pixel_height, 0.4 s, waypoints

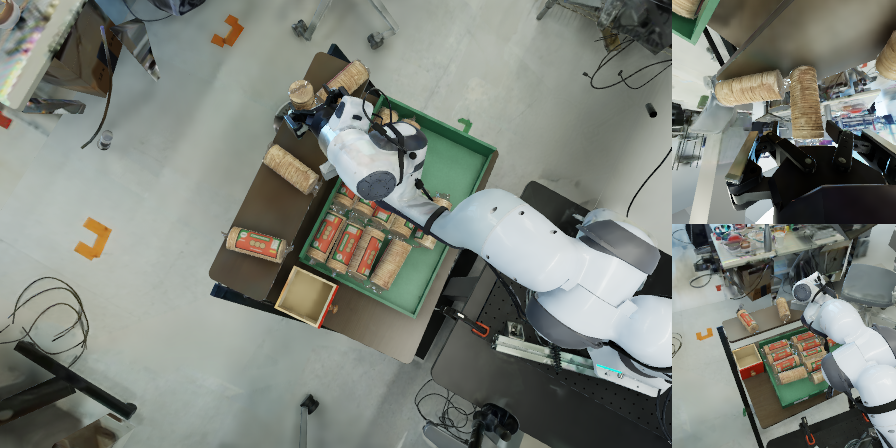R -63 991 413, -40 57 72, -87 0 -49, 84. Camera 1225, 0 99 12, 100 0 0

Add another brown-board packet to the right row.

R302097224501501501501
